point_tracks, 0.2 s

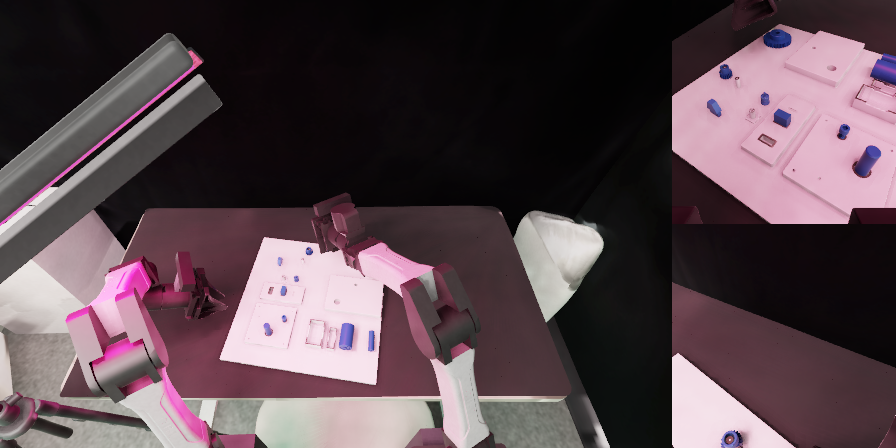R -22 37 1006, -40 -28 87, 89 -36 30, 50. L -289 198 893, 81 4 58, 40 69 -60, 28. Camera 882, -1 -65 -76
0: (346.4, 252.0, 0.902)
1: (317.1, 241.8, 0.996)
2: (339.0, 232.7, 1.017)
10: (169.0, 307.4, 0.823)
11: (222.9, 310.8, 0.879)
12: (218.9, 294.9, 0.908)

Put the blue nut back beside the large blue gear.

0: (332.7, 249.5, 0.903)
1: (303.0, 240.7, 0.994)
2: (324.7, 230.6, 1.017)
10: (169.0, 307.5, 0.823)
11: (222.9, 310.9, 0.879)
12: (218.9, 294.9, 0.908)
